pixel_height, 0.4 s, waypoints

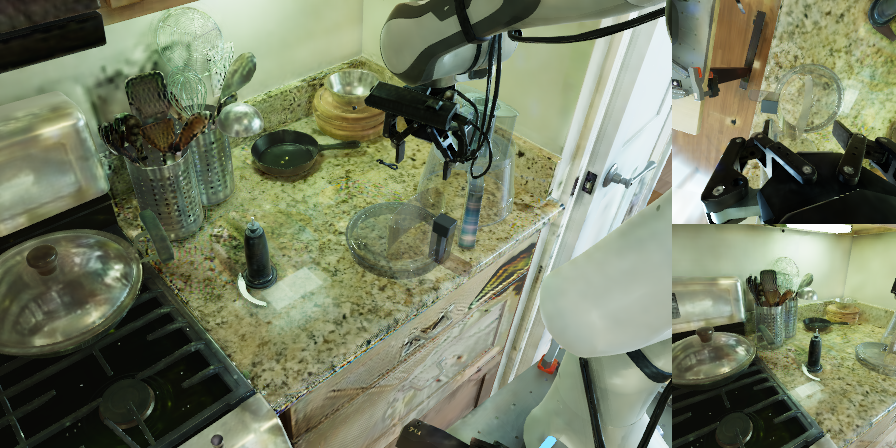R 144 586 803, 0 100 -4, -82 2 57, 85. Camera 797, 0 66 75, 100 0 0

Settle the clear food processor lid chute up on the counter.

R416182194503511500501
